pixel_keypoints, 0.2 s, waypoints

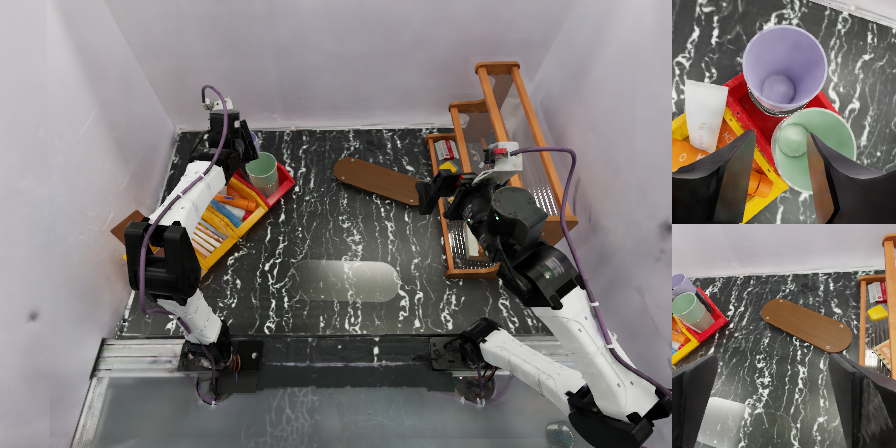R 206 -80 706, -24 -75 61, 95 -7 30, 90. L -251 -193 986, -14 -41 90, 96 -30 1, 38. Camera 947, -2 -50 -86

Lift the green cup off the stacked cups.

R636509500 L403413508417389506399398506
